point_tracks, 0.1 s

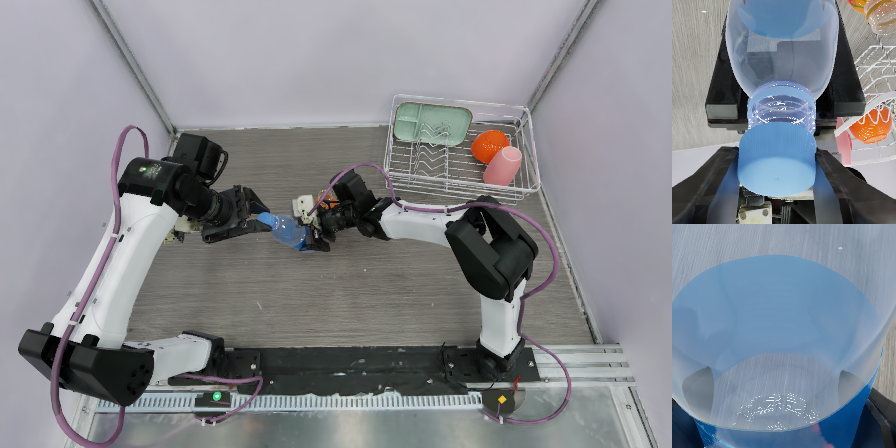R -86 31 855, -90 29 34, -18 -93 32, 55. L -149 -8 699, 30 26 92, -17 -93 32, 31. Camera 852, -2 -50 -87
0: (345.0, 222.3, 0.814)
1: (302.9, 251.1, 0.842)
2: (298.5, 222.5, 0.867)
10: (226.1, 201.3, 0.589)
11: (260.1, 208.6, 0.707)
12: (262.7, 232.1, 0.691)

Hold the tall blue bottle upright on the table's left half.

0: (345.0, 222.3, 0.814)
1: (302.6, 248.9, 0.844)
2: (298.8, 224.7, 0.865)
10: (229.4, 202.6, 0.598)
11: (262.9, 211.3, 0.714)
12: (265.1, 229.8, 0.702)
